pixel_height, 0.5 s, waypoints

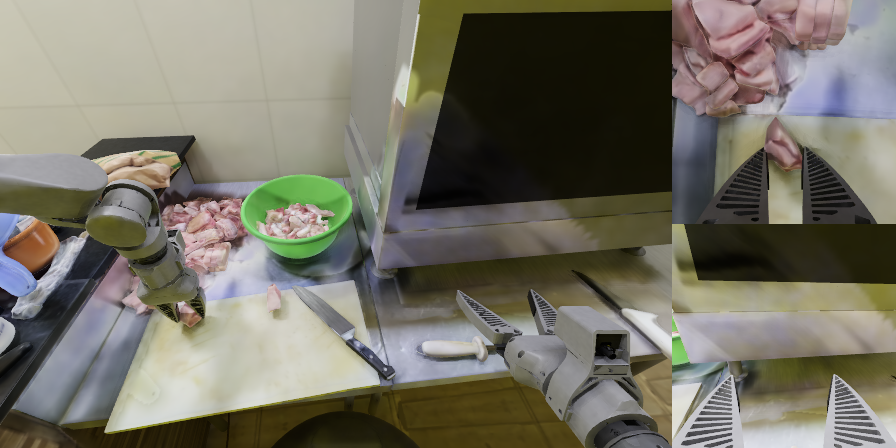R 292 430 284, 2 37 93, 100 -2 -1, 119. L -348 582 339, -11 99 8, 97 9 22, 45. Base. Camera 625, 0 66 75, 100 0 0

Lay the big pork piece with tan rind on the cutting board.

R496297195 L189314043500501500518 B500500500
